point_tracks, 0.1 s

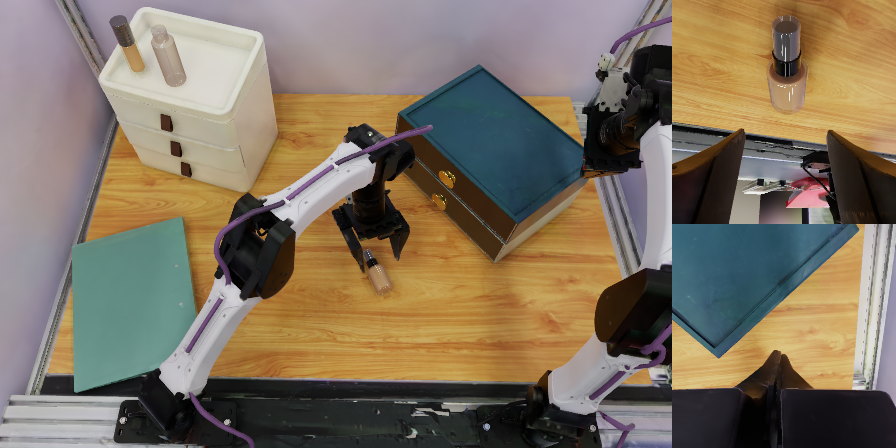R 410 -90 855, 4 4 100, 100 7 -4, 0. L 79 64 983, 7 66 74, 93 -31 18, 63. Camera 960, 0 -51 -86
0: (624.0, 157.1, 0.735)
1: (580.2, 168.7, 0.856)
2: (592.6, 169.5, 0.855)
10: (376.8, 214.7, 0.893)
11: (398.0, 250.8, 0.990)
12: (357.4, 265.0, 0.975)

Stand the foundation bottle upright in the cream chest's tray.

0: (624.0, 156.8, 0.735)
1: (580.2, 168.6, 0.856)
2: (592.6, 169.4, 0.855)
10: (377.3, 220.9, 0.912)
11: (398.7, 255.1, 1.009)
12: (358.3, 269.7, 0.994)
